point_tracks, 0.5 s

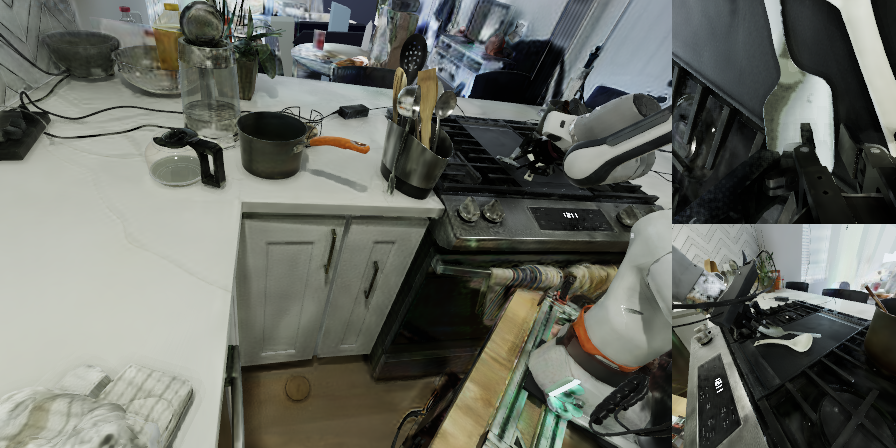R 561 -187 992, -21 14 97, 34 94 -6, 22. Camera 475, 16 -76 -63
0: (553.6, 148.1, 0.876)
1: (517.2, 156.3, 0.993)
2: (522.4, 169.0, 0.991)

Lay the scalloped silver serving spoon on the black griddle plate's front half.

0: (579.7, 137.6, 0.803)
1: (534.1, 139.9, 0.921)
2: (545.2, 167.8, 0.917)
